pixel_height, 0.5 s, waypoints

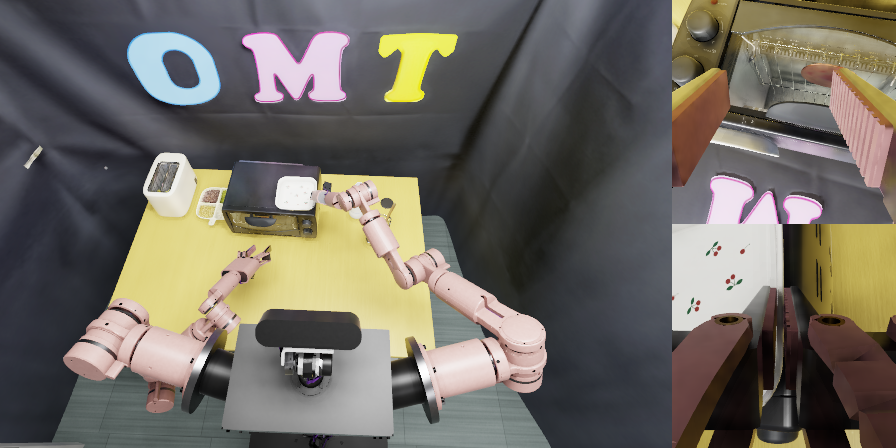R -52 1048 750, -28 76 59, 93 37 -4, 4. L -237 1086 556, 24 57 78, -97 22 14, 50. Camera 1276, 2 85 52, 100 -2 0

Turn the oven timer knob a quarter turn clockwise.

R316198224500500500496 L261249190500500500502
